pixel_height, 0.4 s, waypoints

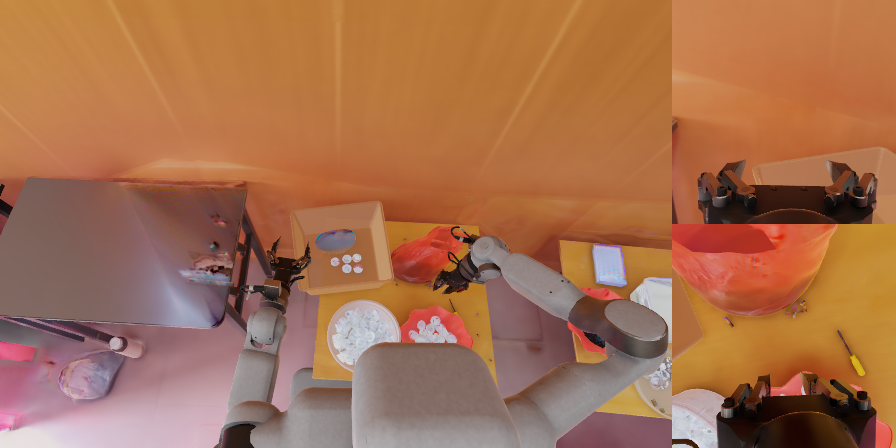R 324 1259 375, -25 97 -5, 95 23 -23, 33. L -136 1138 501, 17 27 95, 98 -3 -17, 88. Camera 1403, -1 90 44, 100 1 0

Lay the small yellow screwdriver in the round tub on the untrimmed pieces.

R461300112490504500499
